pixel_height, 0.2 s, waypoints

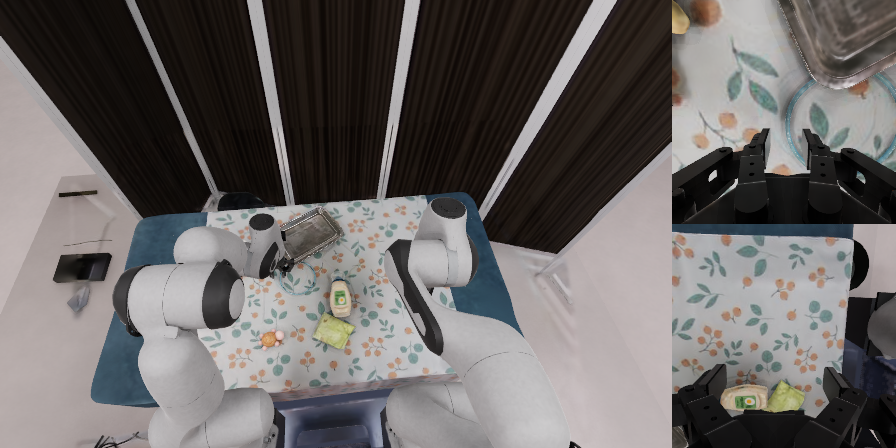R 218 908 422, -2 100 -4, 5 -3 -100, 85. L -212 1151 566, 0 100 0, 100 0 9, 30. Camera 1201, 0 83 56, 100 1 0

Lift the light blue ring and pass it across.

L279275038500500500501
